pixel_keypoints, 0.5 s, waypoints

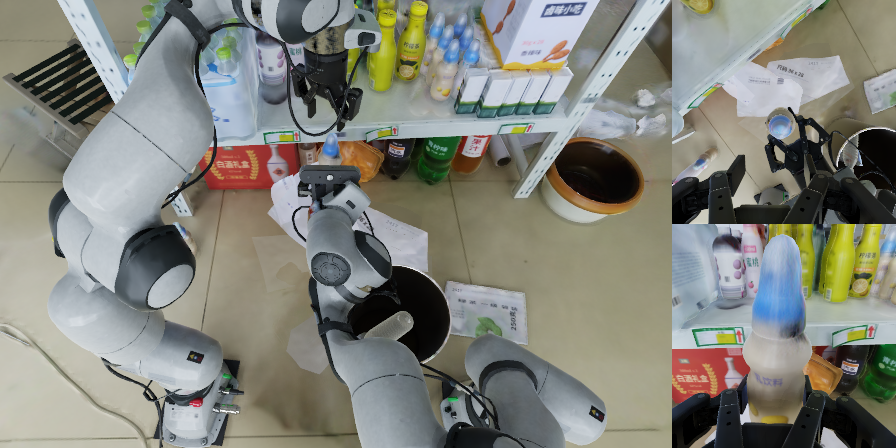R -18 -125 969, -2 -59 81, 100 1 3, 55. L -20 -209 808, -2 53 85, 84 46 -27, 65. Camera 1138, 2 -52 -85

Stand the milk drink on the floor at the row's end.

R493460501485420501500420500 L492265501512355500474328502
